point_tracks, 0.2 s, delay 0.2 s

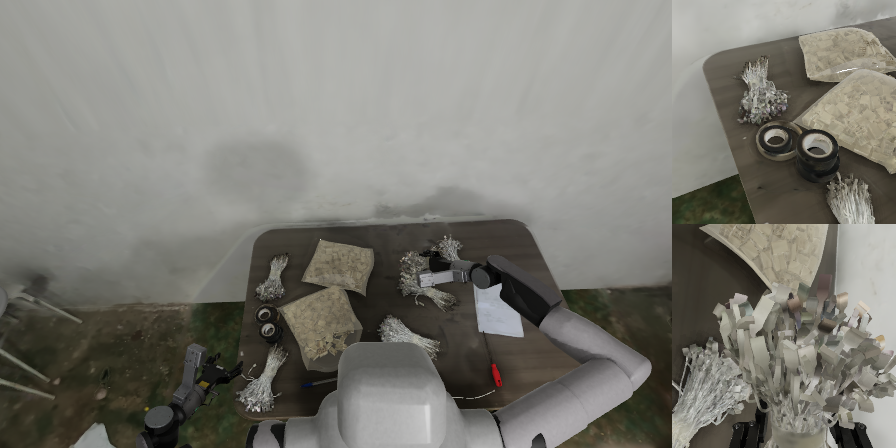R 294 130 1179, -46 -4 89, -11 -99 -10, 47. L -321 408 1047, 31 -23 92, 94 25 -25, 70. Camera 1185, -3 -63 -78
0: (450.2, 268.2, 1.073)
1: (424.3, 272.5, 1.183)
2: (422.7, 253.0, 1.176)
10: (201.7, 387.7, 0.936)
11: (241.4, 366.4, 1.036)
12: (215.3, 355.8, 1.058)

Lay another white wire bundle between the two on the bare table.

0: (428.8, 267.5, 1.086)
1: (409.7, 275.2, 1.194)
2: (409.6, 269.0, 1.200)
